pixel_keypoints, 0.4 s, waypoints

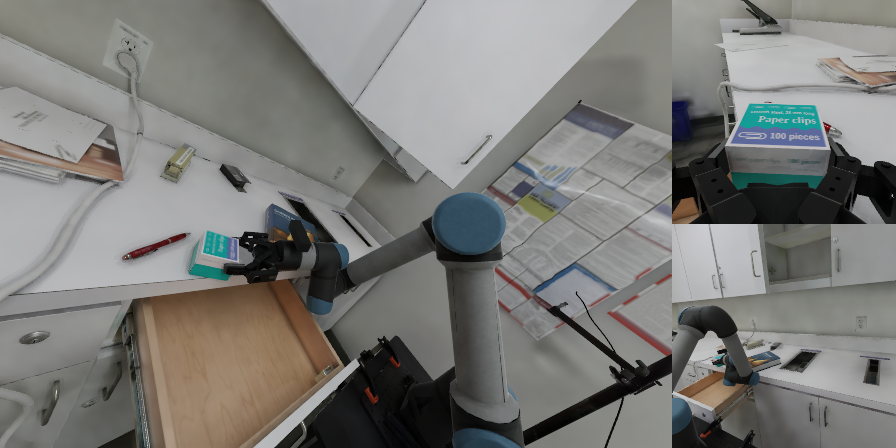R -231 65 448, -83 -10 -55, -39 -59 70, 74. Camera 356, 60 -74 -29

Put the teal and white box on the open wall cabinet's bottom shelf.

R461526494408533529407509468
